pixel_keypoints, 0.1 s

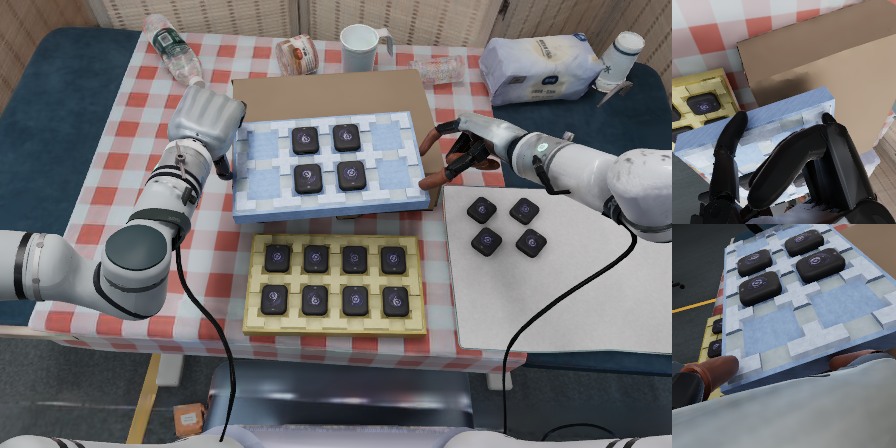R 137 -84 690, -86 29 42, 11 -69 71, 69, tips -6 81 137, -11 137 158, -17 76 90, -33 82 79, -47 83 64. L -159 -114 701, 38 27 89, 10 -96 25, 75, tips 30 82 134, 44 145 144, 33 86 79, 49 84 69, 60 88 52. Camera 723, 2 -50 -87

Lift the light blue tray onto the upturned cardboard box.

R658348528582421519578369523t500501499i500500500 L351304526407325520398404523t500500500i500500500
